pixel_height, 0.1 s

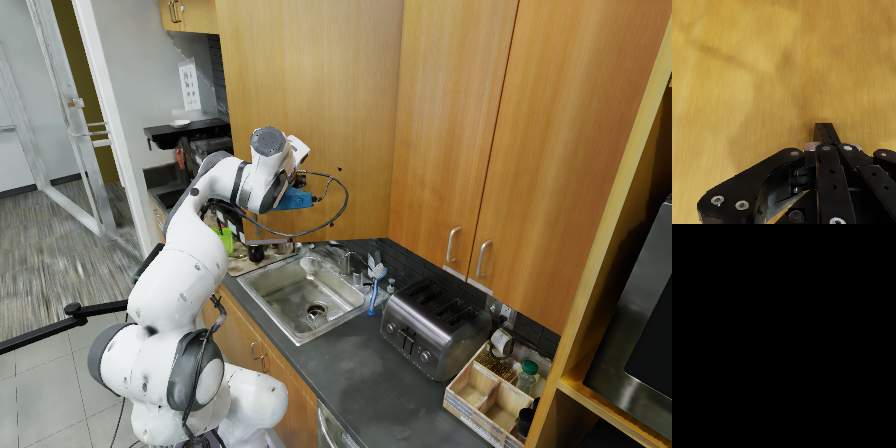R -143 441 1053, -2 63 78, -100 4 -5, 0. Camera 1096, 0 46 89, 100 0 0

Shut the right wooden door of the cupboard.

R287180664502499504499
